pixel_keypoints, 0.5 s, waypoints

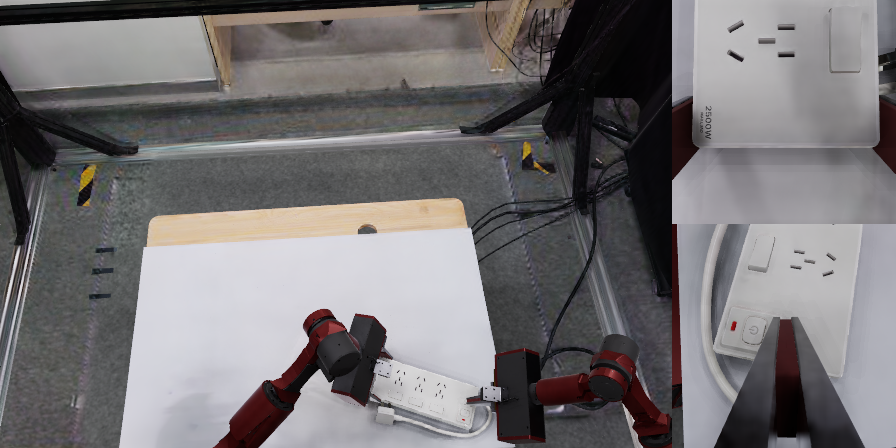R 280 357 1107, -55 34 76, 10 -88 47, 0. L 93 323 1160, 42 52 74, -31 85 -43, 85. Camera 1203, -1 -46 -89

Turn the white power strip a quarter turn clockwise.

R684717524648739532648725531 L522699500537763501550694499
